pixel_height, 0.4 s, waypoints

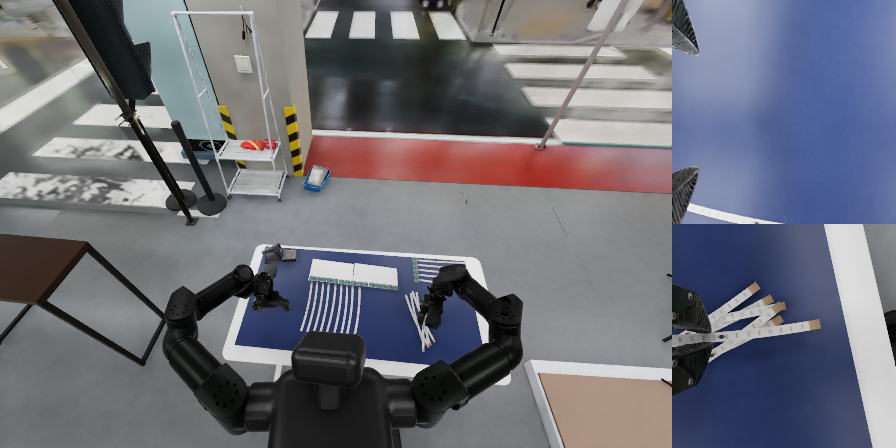R 360 1255 494, -4 99 -14, -95 0 31, 9. L -294 1247 541, 0 100 0, 100 0 -3, 95. Camera 1308, -1 76 65, 100 2 0

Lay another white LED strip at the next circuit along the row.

R417321057500540500494 L275313061
